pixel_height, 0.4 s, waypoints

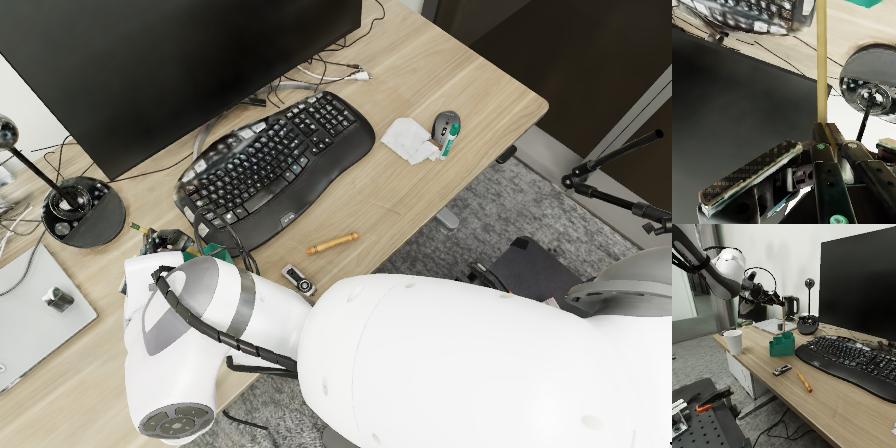R -281 619 284, -39 48 79, -71 40 -59, 6. Camera 857, 1 89 45, 100 -1 0

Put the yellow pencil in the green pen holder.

R131221244499533533494
